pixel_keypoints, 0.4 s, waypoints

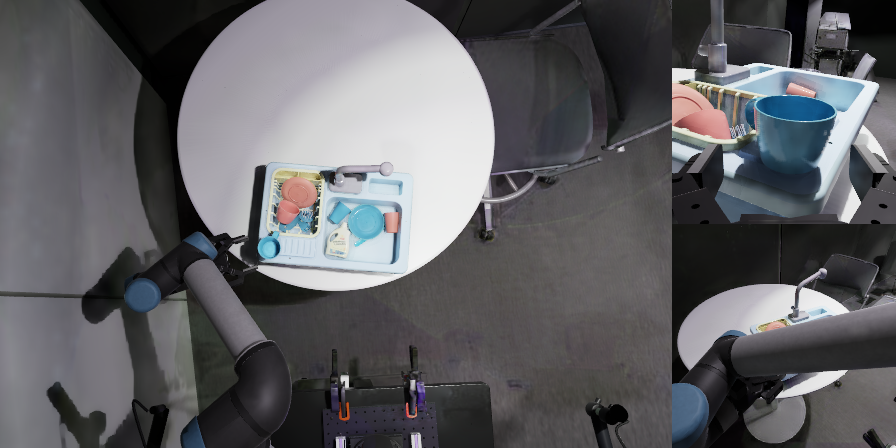R -221 75 1351, 94 -30 15, 33 91 -23, 70. Camera 1475, 0 -15 -99

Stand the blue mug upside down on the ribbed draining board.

R369562516411520503419570508
